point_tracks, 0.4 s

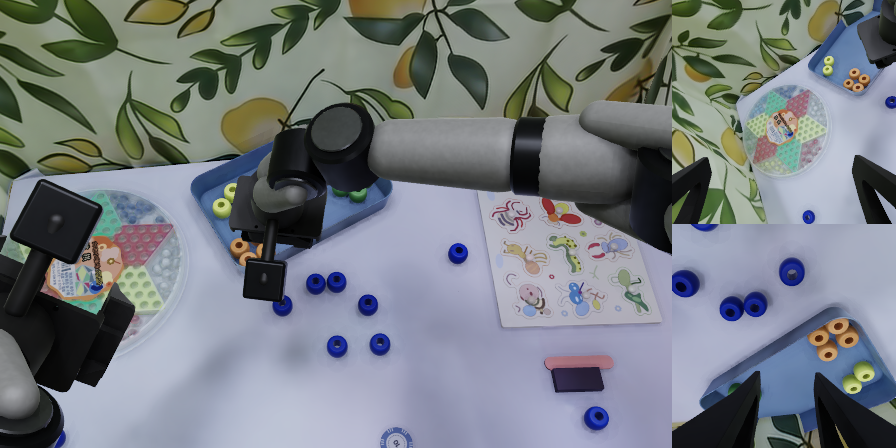R -63 17 799, 0 41 91, -99 -11 5, 34. L -225 39 517, -8 -36 93, 87 43 24, 89. Camera 827, 0 -53 -85
0: (276.2, 193.1, 0.690)
1: (306.3, 240.2, 0.798)
2: (262.8, 235.2, 0.800)
10: (-7.7, 355.2, 0.406)
11: (119.5, 299.9, 0.531)
12: (-14.2, 243.6, 0.504)

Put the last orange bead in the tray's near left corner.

0: (281.5, 198.7, 0.685)
1: (311.4, 245.5, 0.793)
2: (268.1, 240.3, 0.796)
